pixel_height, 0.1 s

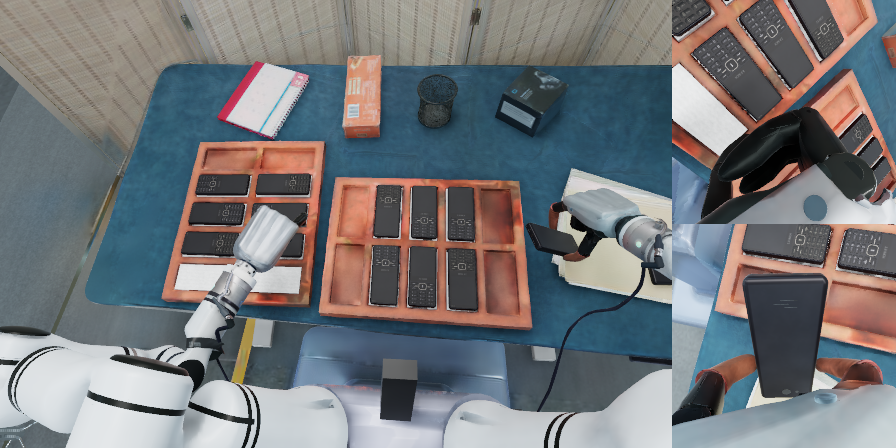R 325 778 322, -38 91 -18, -14 14 98, 55, tips -6 86 129, -14 135 147, -18 83 83, -33 84 73, -48 86 62. L -181 755 352, 21 91 35, 63 -40 67, 65, tips 12 82 131, 27 137 147, 33 80 94, 46 78 77, 62 74 66. Camera 889, -11 89 44, 99 12 0

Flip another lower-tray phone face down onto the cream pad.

R578244099505506486477t500500500i500500500 L282236119488484498506t500501499i500500500
